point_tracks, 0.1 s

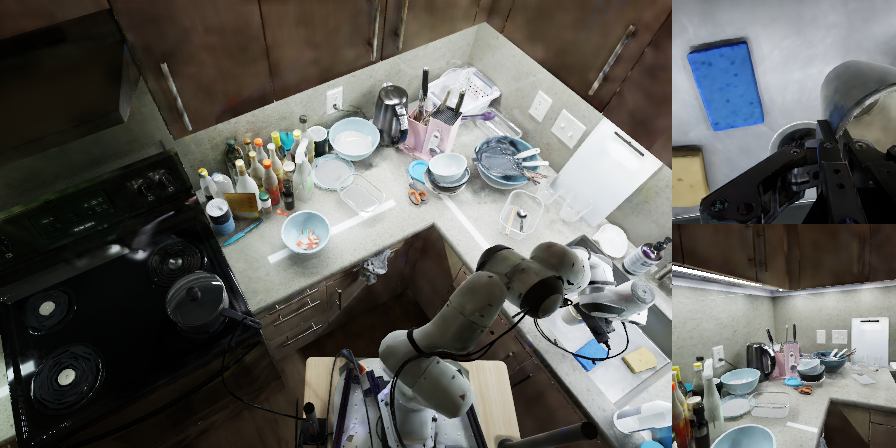R 877 333 1493, 8 43 90, -40 -81 43, 6. Camera 1456, 0 -53 -85
0: (605.5, 311.4, 1.385)
1: (591.4, 323.4, 1.487)
2: (586.5, 316.6, 1.498)

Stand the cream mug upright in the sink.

0: (598.0, 315.5, 1.416)
1: (584.6, 325.9, 1.520)
2: (580.9, 320.7, 1.529)
